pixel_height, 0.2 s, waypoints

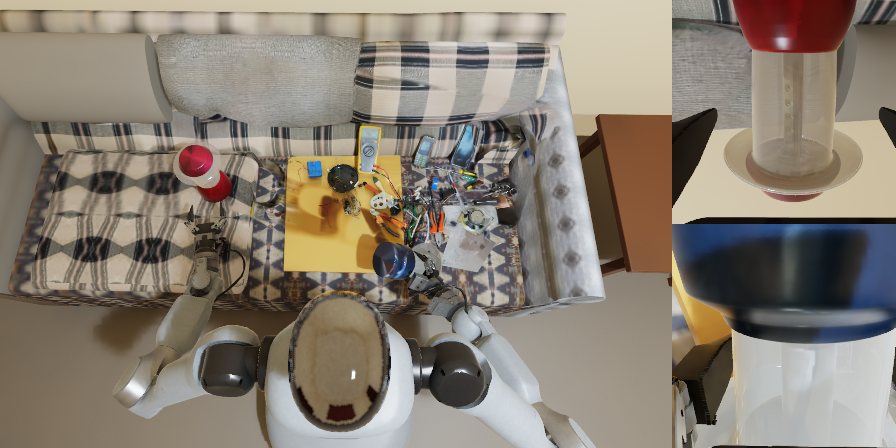R 225 1293 291, -43 55 72, 44 -57 70, 80. L -459 1271 494, -13 10 99, -99 0 -13, 97. Camera 1389, -1 95 31, 100 1 0

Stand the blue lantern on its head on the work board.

R400260103501500511459 L207204118500500500501
